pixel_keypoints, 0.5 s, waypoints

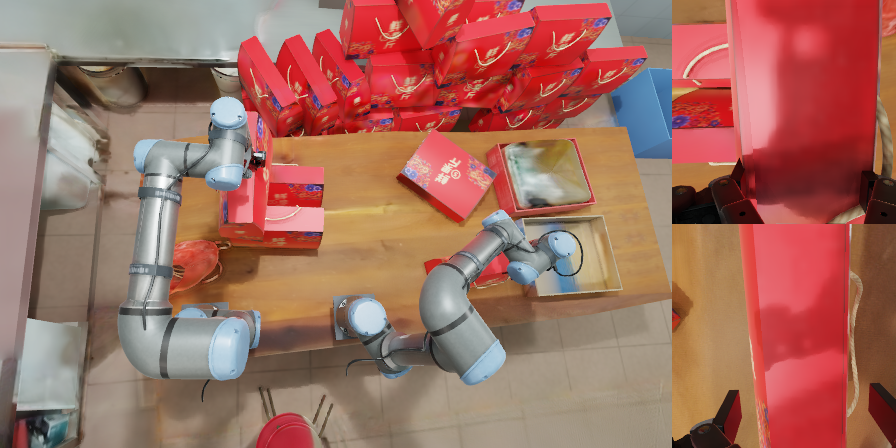R 609 136 1325, -14 25 96, 19 96 -22, 88. L -277 -169 1074, -14 24 96, -99 -5 -13, 69. Camera 1515, 13 -25 -96

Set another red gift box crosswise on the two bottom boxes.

R684547500659534500667576500 L404390500390415499426418501
